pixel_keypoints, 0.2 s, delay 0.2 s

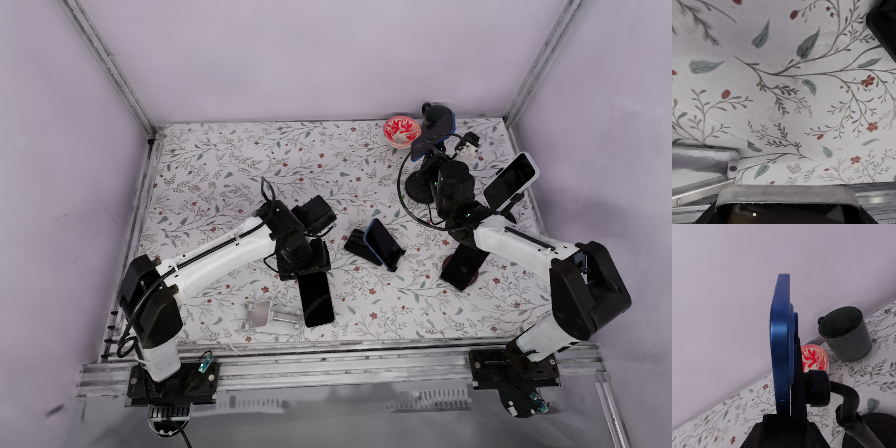R 240 -175 936, -1 -77 64, 83 35 44, 24. L -59 110 897, 19 48 85, 97 -24 -8, 70. Camera 971, 1 -46 -89

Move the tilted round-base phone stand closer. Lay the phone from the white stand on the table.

R608445500596390506602396494 L477538539493564543477580525
